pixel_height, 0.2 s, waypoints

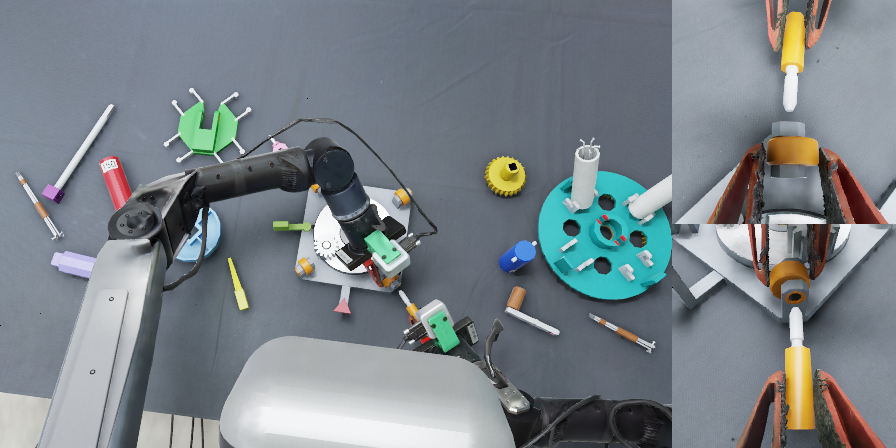R 136 986 108, -41 63 66, 85 1 52, 13. L 83 987 184, 41 71 -57, -81 -1 -59, 27. Camera 1027, 0 96 26, 100 0 0

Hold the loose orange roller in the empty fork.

R420321041500500500487 L386273038500500500487
